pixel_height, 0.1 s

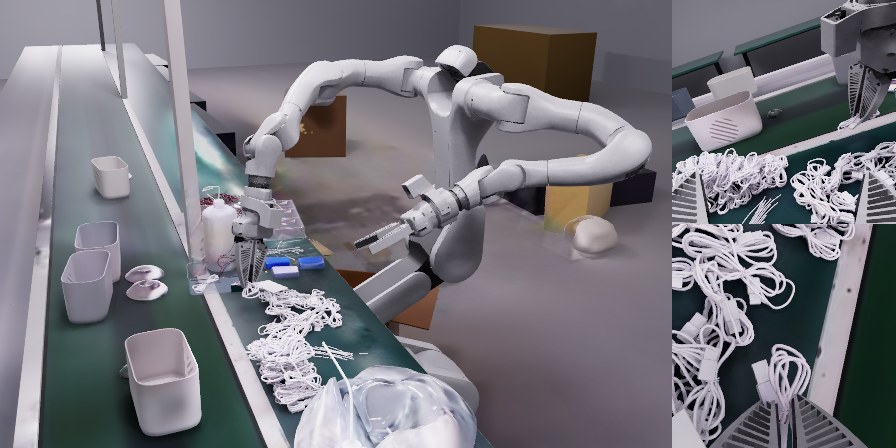R -219 738 1594, -12 95 -28, -79 -26 -55, 11. L 70 619 1537, -87 36 -33, -23 30 93, 119. Camera 819, 0 34 94, 100 0 0

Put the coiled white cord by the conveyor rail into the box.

R248282084500501500489
